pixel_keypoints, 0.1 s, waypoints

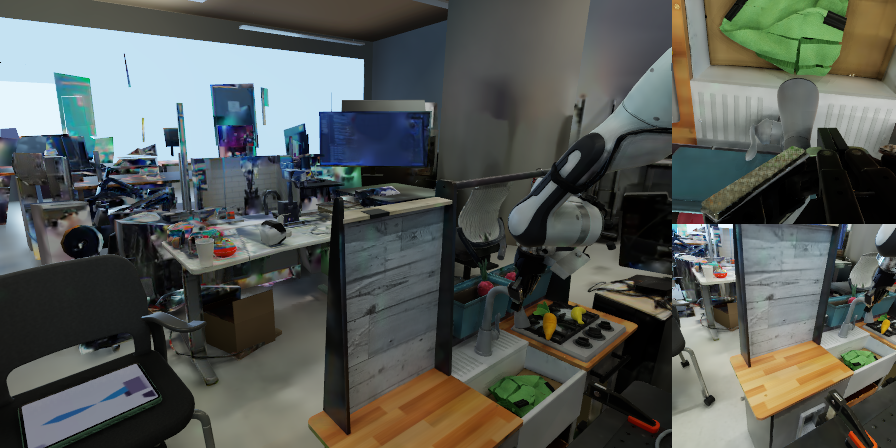R 470 213 982, -7 92 39, -74 21 -63, 0. Camera 636, 0 -97 -25

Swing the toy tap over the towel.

R692562500
